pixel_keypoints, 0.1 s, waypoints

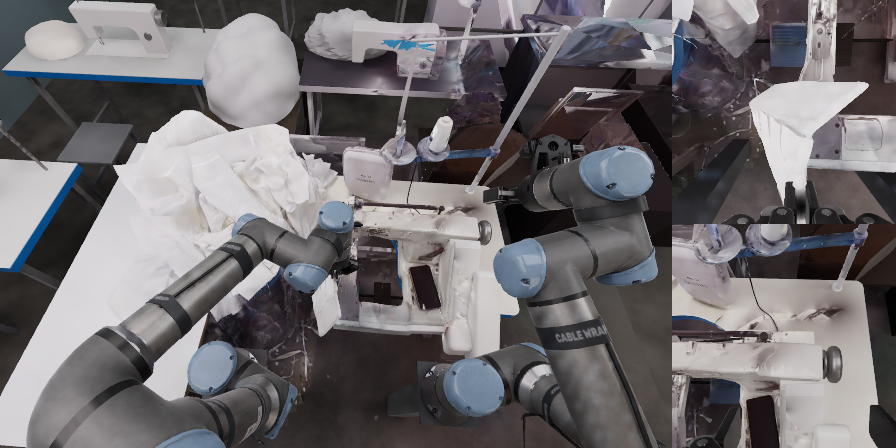R 397 -55 752, 3 5 100, 100 3 -3, 88. L -3 147 939, -1 53 85, 100 6 -3, 9. Camera 1160, 1 -52 -85

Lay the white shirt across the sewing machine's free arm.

L534543583534569575527569574
